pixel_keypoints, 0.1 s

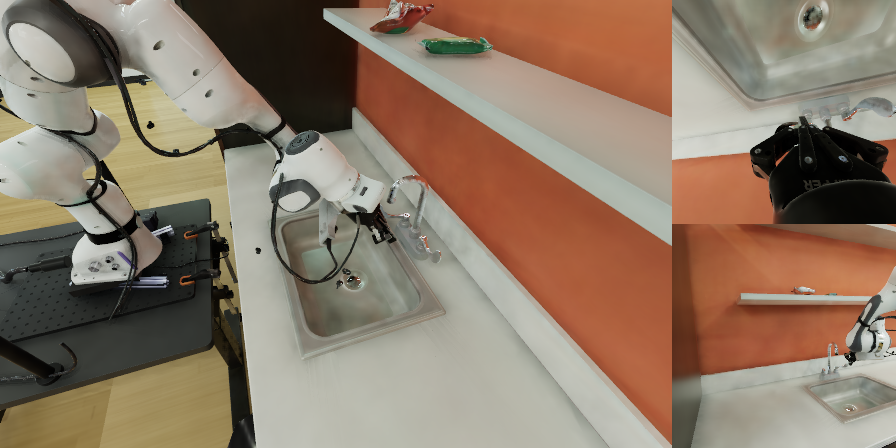R 138 37 757, 59 56 58, -6 -69 72, 0. Camera 778, -1 -72 -69

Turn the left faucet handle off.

R507453535534502526534490532
